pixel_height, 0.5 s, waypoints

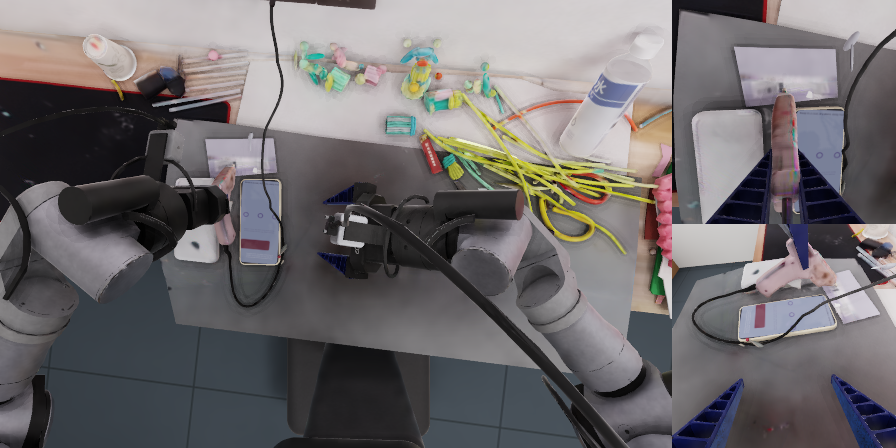R -48 638 -6, -82 57 5, 10 6 99, 86. L -232 631 49, 15 95 27, 99 -15 0, 23. Camera 699, -5 100 0, 100 5 0

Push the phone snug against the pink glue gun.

R322225054506492493501 L220197068499502518477
